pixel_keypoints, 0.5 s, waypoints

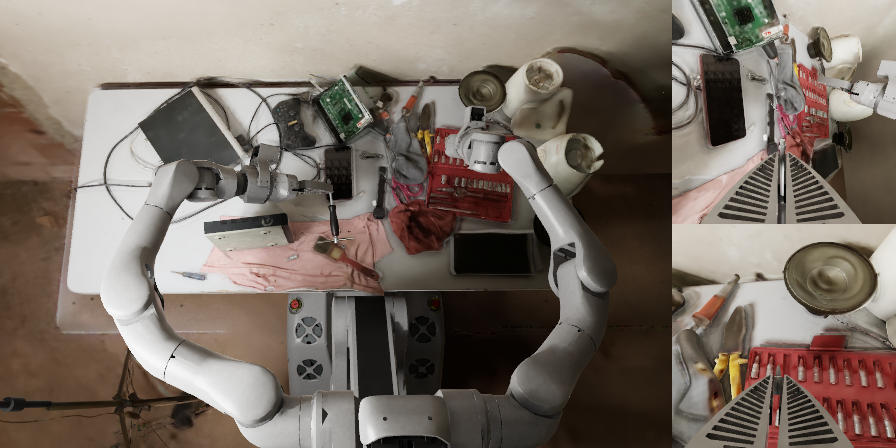R 333 -231 1442, 3 -22 98, 99 10 0, 9. L -23 -89 1319, 80 2 60, 60 -12 -79, 5. Camera 1406, 0 -26 -97

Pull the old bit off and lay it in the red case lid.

R630381504619376504625377503 L451445500493448502489449498
